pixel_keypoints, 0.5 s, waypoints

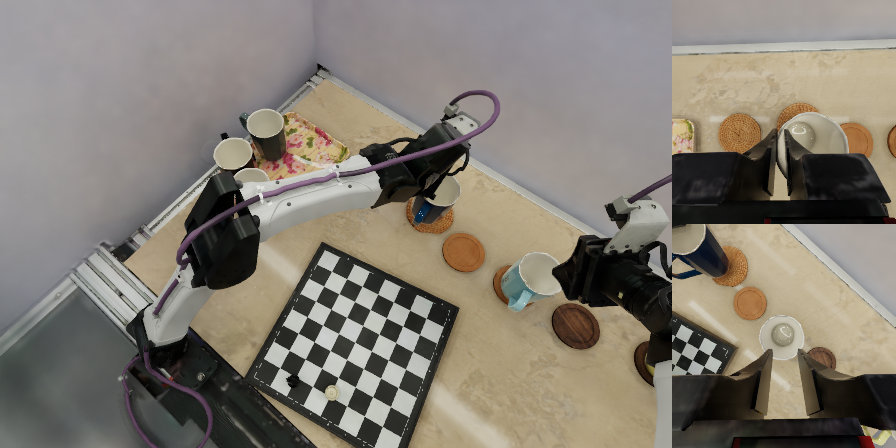R 383 74 593, -4 -36 93, 100 -6 2, 34. L 187 -98 743, 47 -29 83, 78 58 -24, 10. Camera 762, -1 -42 -91

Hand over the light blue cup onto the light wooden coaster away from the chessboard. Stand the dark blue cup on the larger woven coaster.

R791632500715569500750566500 L576441483600424483591416481
